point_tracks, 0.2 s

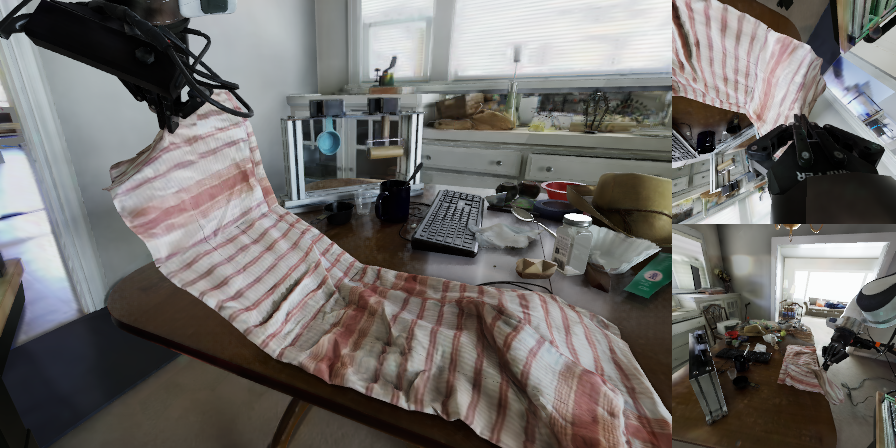R -244 -149 497, -27 50 82, -93 -36 -9, 8. Camera 334, -3 -93 -37
0: (155.4, 45.1, 0.398)
1: (178.3, 125.4, 0.498)
2: (159.3, 118.0, 0.495)

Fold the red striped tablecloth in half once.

0: (166.9, -26.0, 0.354)
1: (195.2, 79.0, 0.453)
2: (181.3, 73.8, 0.454)
